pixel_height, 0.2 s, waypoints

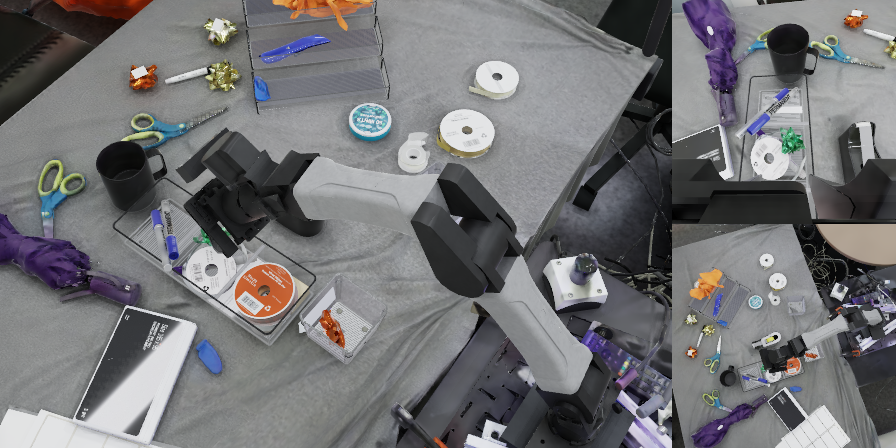R -159 1041 635, -54 78 32, 59 8 80, 60. Camera 1151, 0 85 53, 100 0 0

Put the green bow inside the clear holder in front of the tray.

R228232103502500502499
